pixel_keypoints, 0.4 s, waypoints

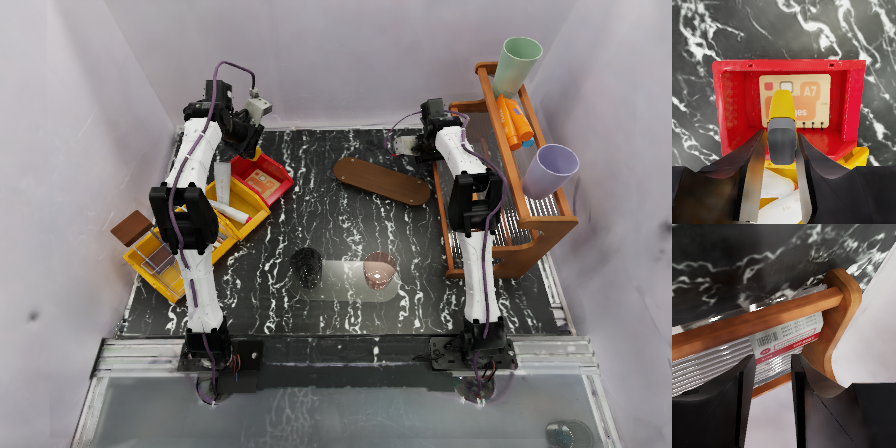R 325 -229 1159, 13 5 99, -11 -99 7, 28. L -240 -205 1039, 31 0 95, 79 56 -26, 20. Camera 947, -2 -50 -86

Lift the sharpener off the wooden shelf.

R616381516612406513610388514 L397400568422420562417415558
